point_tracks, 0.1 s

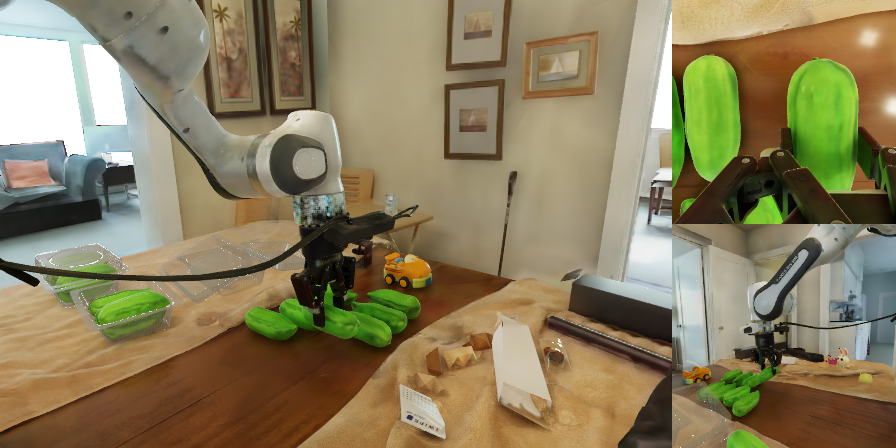R -10 161 743, 9 98 17, -66 19 -73, 49. Camera 435, -2 -96 -27
0: (323.3, 249.3, 0.723)
1: (342.8, 309.1, 0.768)
2: (316.5, 322.7, 0.717)

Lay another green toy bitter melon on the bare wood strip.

0: (331.3, 260.0, 0.742)
1: (342.7, 320.3, 0.777)
2: (332.7, 326.8, 0.755)
